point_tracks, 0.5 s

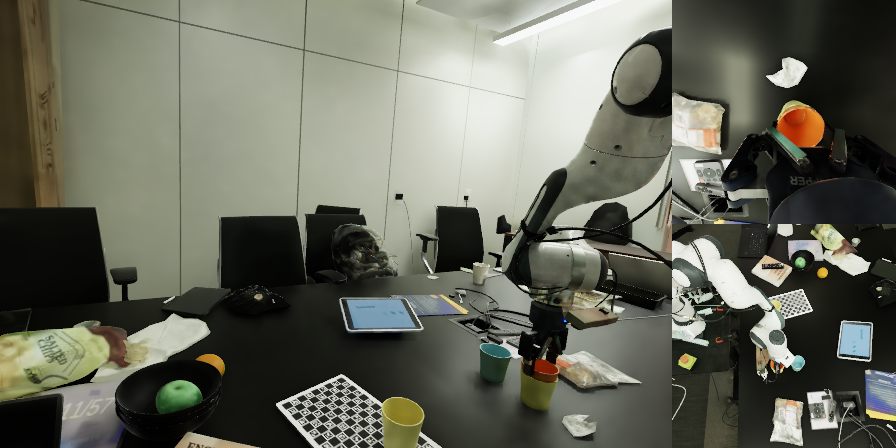R 490 350 788, -6 99 13, -90 0 -44, 78. Camera 511, 6 -99 -13
0: (546.9, 321.9, 0.772)
1: (551.9, 365.3, 0.809)
2: (526.3, 373.3, 0.766)

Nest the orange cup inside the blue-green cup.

0: (550.2, 287.9, 0.765)
1: (550.2, 334.5, 0.793)
2: (534.9, 338.1, 0.768)
